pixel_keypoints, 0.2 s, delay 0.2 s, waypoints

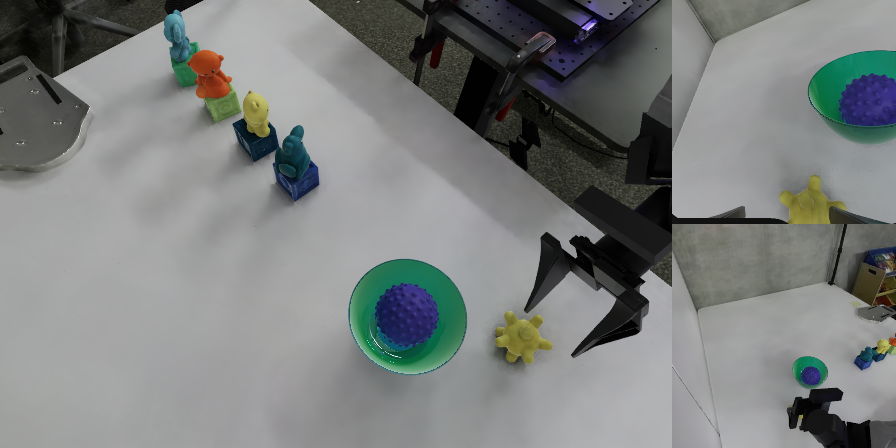R 274 129 538, -72 69 10, -47 -59 66, 71. Camera 627, -1 -45 -89

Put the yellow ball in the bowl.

R797549538752679523695600537
